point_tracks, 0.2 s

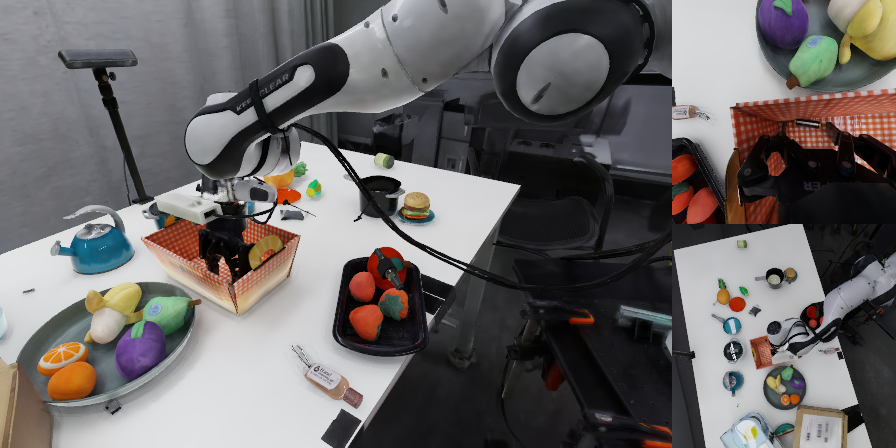R -211 118 675, -9 97 22, -79 -20 58, 70. Camera 459, -2 -87 -49
0: (226.3, 224.9, 0.649)
1: (239.6, 293.9, 0.649)
2: (210.9, 279.3, 0.701)

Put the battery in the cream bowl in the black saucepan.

0: (224.3, 226.5, 0.653)
1: (237.0, 295.0, 0.654)
2: (208.8, 279.8, 0.706)
